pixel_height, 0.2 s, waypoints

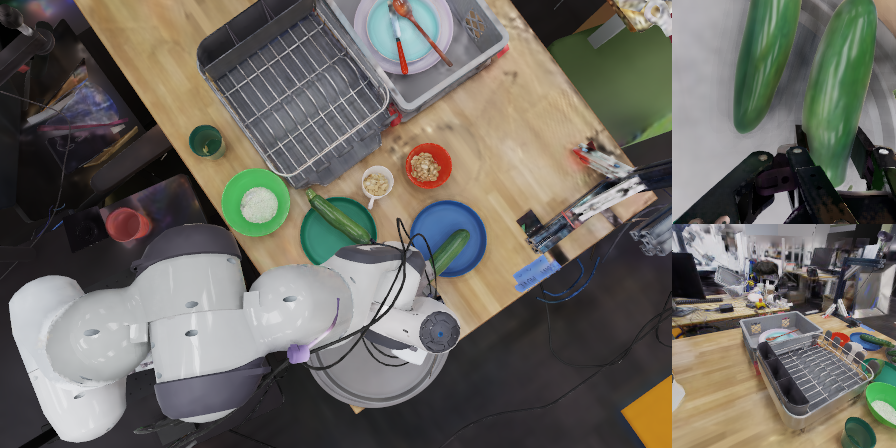R 168 1116 -123, 0 100 1, 94 0 35, 36. Camera 1140, 0 100 7, 100 0 0

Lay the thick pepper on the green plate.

R409308061499500500465
